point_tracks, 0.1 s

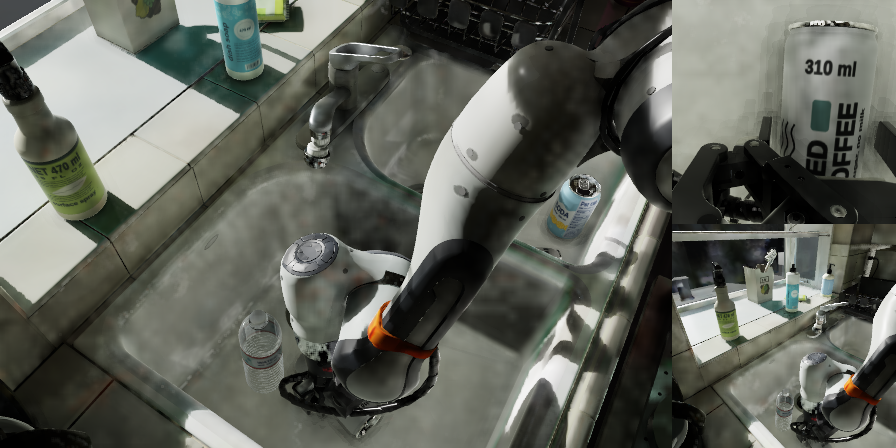R 5 276 906, 11 70 71, -74 53 -40, 76. Camera 668, 0 -60 -80
0: (330.1, 354.9, 0.821)
1: (360.5, 375.1, 0.926)
2: (316.5, 413.8, 0.887)

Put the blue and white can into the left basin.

0: (330.6, 354.4, 0.820)
1: (361.4, 374.8, 0.924)
2: (317.3, 413.8, 0.885)
